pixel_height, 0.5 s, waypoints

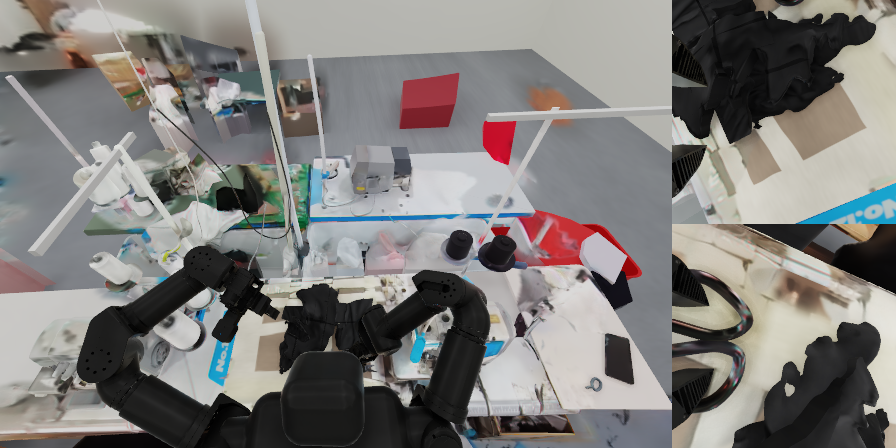R -27 1111 247, -40 90 -16, -36 0 93, 49. L -246 865 387, 10 98 18, -88 0 48, 46. Camera 1123, -2 75 66, 100 3 0

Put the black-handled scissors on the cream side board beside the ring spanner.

R339377016500500500459 L268311258500500500501
